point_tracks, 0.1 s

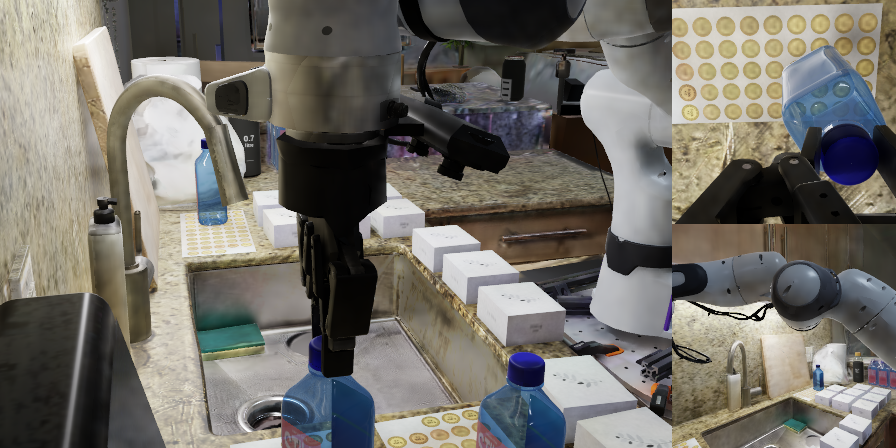R -2 92 536, 0 95 32, 23 31 -92, 29. Camera 459, 0 -95 -32
0: (333.3, 192.5, 0.497)
1: (325.8, 334.0, 0.558)
2: (340.7, 365.3, 0.513)

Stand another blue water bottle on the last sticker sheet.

0: (334.8, 215.8, 0.504)
1: (330.1, 359.4, 0.556)
2: (339.5, 379.1, 0.528)
